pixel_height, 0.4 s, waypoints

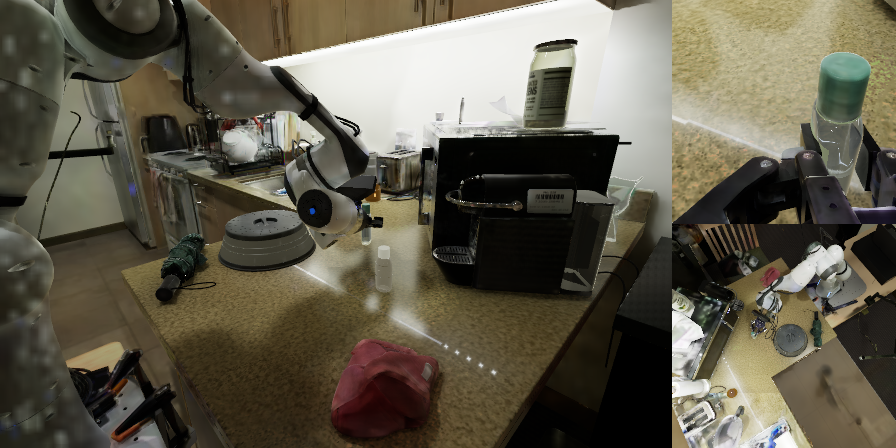R 71 316 876, 34 39 85, 93 0 -37, 24. Camera 379, -1 34 94, 100 4 0

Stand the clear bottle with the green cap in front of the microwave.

R365224061499500500476
